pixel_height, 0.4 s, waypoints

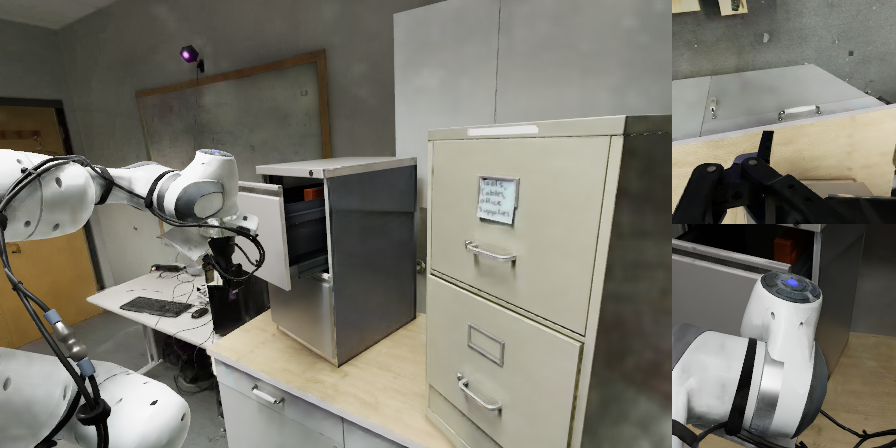R -303 345 790, -17 97 20, -75 -26 61, 83. Camera 760, -1 24 97, 100 5 0

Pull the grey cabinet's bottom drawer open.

R248264444559504473500
